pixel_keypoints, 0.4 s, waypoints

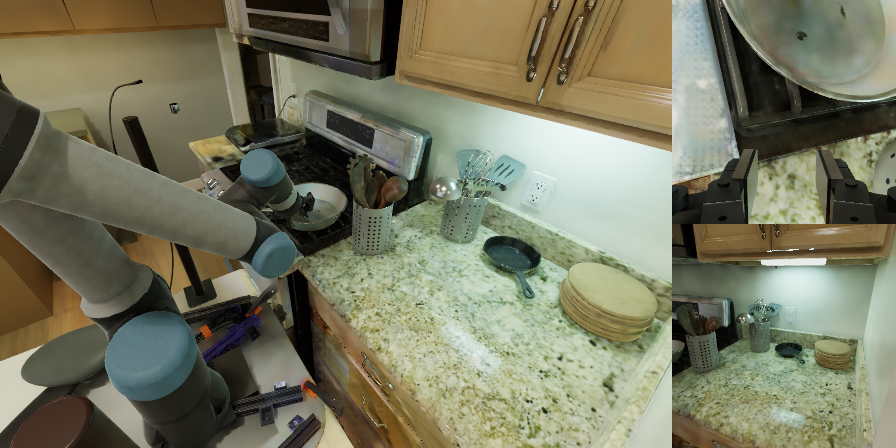R -106 -14 855, 13 33 94, 87 -49 6, 31. Camera 664, 0 -80 -59

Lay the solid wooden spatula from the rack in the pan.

R469462420476467446497463421
